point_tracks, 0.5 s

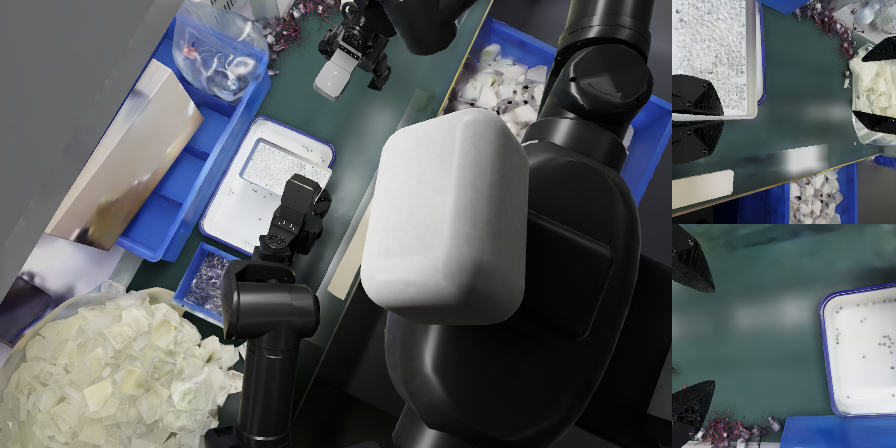R 28 -303 980, -11 6 99, -84 -53 -6, 86. L -29 -62 952, 30 -51 81, 91 42 -8, 2. Camera 1052, 0 -19 -98
0: (359.0, 48.6, 0.861)
1: (371.8, 87.9, 0.983)
2: (327.5, 58.8, 0.977)
10: (298.6, 223.4, 0.855)
11: (326.1, 194.8, 0.951)
12: (315.8, 190.1, 0.953)

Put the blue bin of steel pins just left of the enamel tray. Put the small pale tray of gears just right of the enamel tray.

0: (379.3, 5.3, 0.868)
1: (386.1, 55.8, 0.989)
2: (356.0, 9.0, 0.987)
10: (333.0, 166.0, 0.917)
11: (355.9, 143.5, 1.012)
12: (347.2, 139.6, 1.014)
